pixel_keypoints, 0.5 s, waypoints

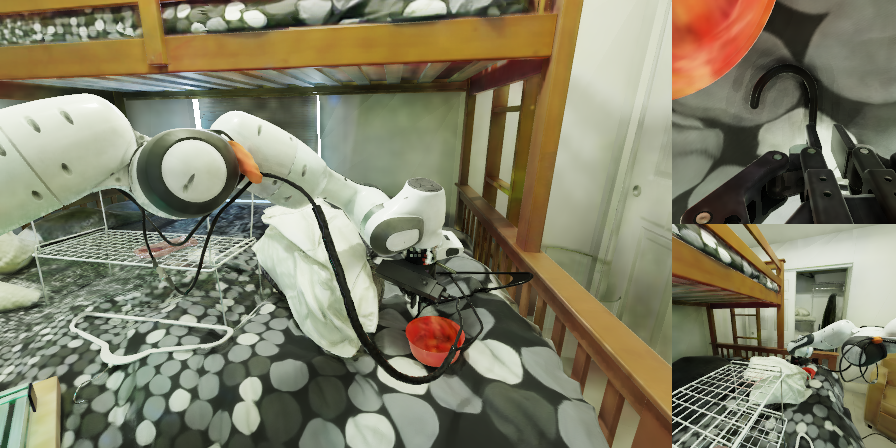R 205 204 856, 9 83 56, -79 -28 55, 16. Camera 502, -1 -95 -30

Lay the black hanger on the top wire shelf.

R585578523591633522575622526
